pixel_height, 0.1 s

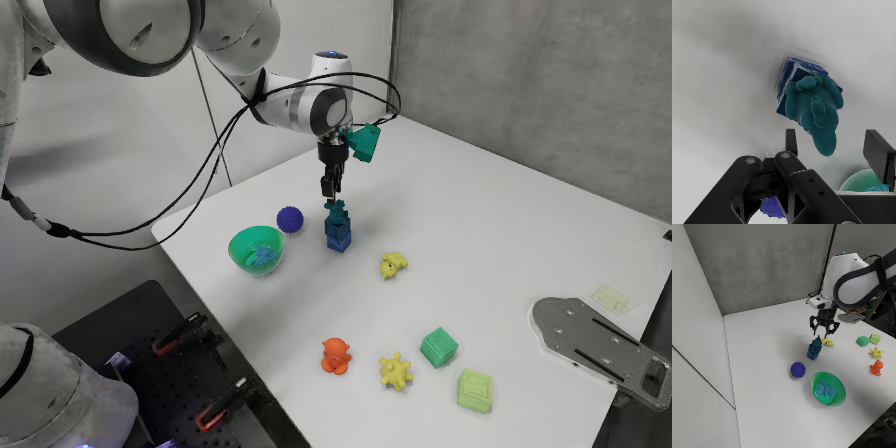R -14 540 696, -1 100 0, -26 -1 -97, 54. Camera 737, -1 68 73, 100 2 0

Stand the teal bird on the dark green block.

R334195198500499500501
